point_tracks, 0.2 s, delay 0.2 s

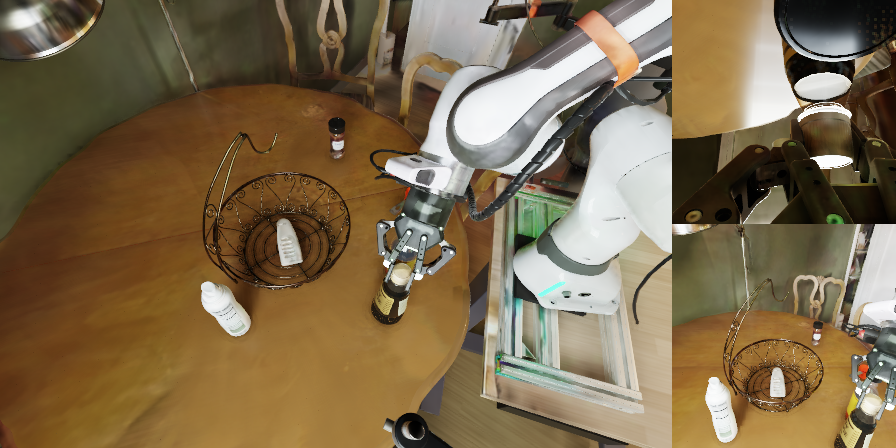R 110 96 578, -29 91 30, 90 36 -23, 34. Camera 732, 0 -54 -84
0: (424.1, 215.9, 0.542)
1: (384.5, 273.0, 0.584)
2: (413.9, 285.4, 0.572)

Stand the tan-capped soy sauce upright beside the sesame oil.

0: (425.3, 215.8, 0.541)
1: (394.5, 276.9, 0.579)
2: (405.4, 281.5, 0.574)
